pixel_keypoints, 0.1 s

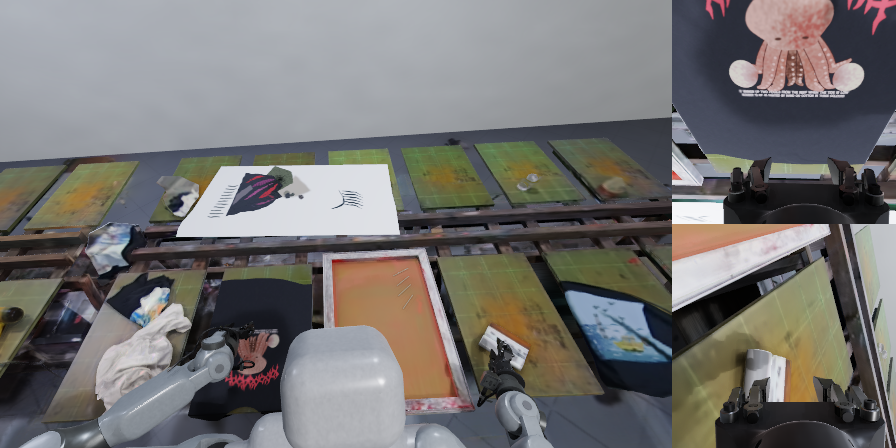R 542 412 1094, 28 -20 94, 28 -92 -27, 49. L -324 346 1117, -1 0 100, -100 6 -1, 63. Camera 1176, -3 -70 -71

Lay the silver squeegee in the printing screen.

R669733498659712499669685494 L397666500394650500420647500
